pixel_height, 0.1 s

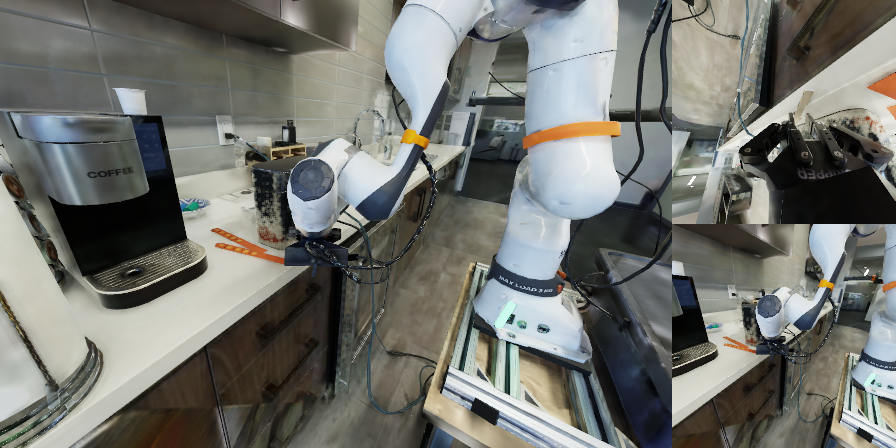R -41 339 630, -2 71 70, -100 0 -4, 26. Camera 354, 2 40 91, 100 -5 0

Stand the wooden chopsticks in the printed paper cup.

R316244011500500500499
